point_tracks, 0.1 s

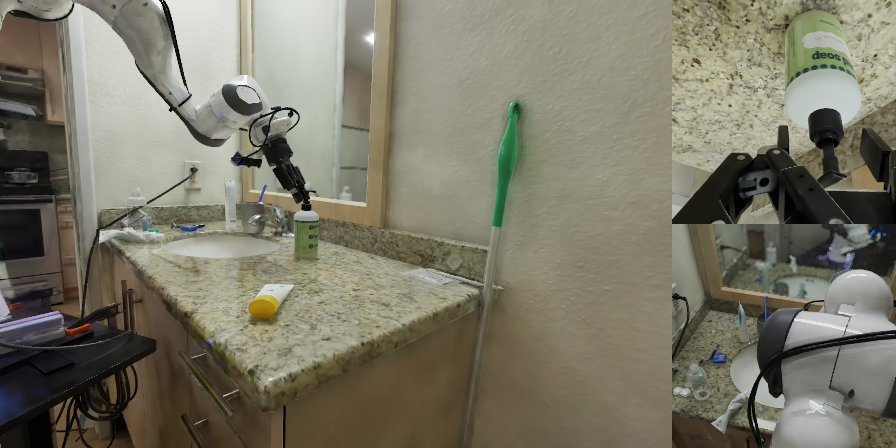R -90 -67 899, 47 88 4, 20 -14 97, 57. Camera 228, 3 -99 -15
0: (281.0, 158.5, 0.895)
1: (297.8, 199.8, 0.862)
2: (306.3, 197.7, 0.937)

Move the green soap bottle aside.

0: (282.8, 161.2, 0.896)
1: (299.8, 202.4, 0.864)
2: (308.1, 200.2, 0.937)
